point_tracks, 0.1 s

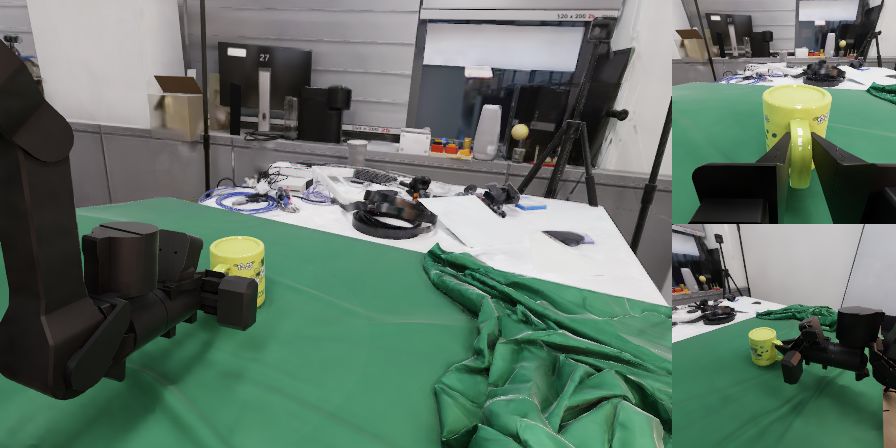R -174 77 557, 23 -16 96, 97 14 -21, 14. Camera 352, 6 -94 -34
0: (160.1, 307.3, 0.442)
1: (205.3, 275.1, 0.560)
2: (226.6, 279.1, 0.553)

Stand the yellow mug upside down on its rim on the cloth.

0: (160.0, 311.8, 0.446)
1: (209.9, 280.2, 0.563)
2: (222.2, 282.6, 0.558)
